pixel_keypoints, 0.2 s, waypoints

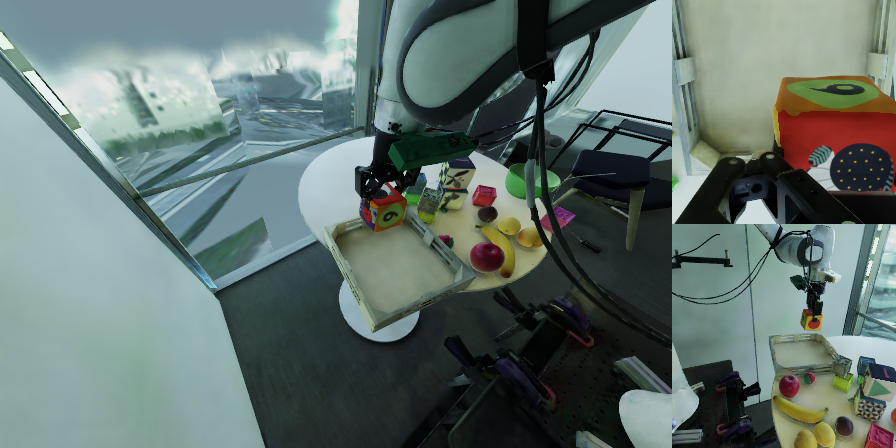R 104 -49 490, -2 71 70, -93 25 -28, 67. Camera 516, -1 -69 -72

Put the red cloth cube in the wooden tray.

R534446630537501597521508627
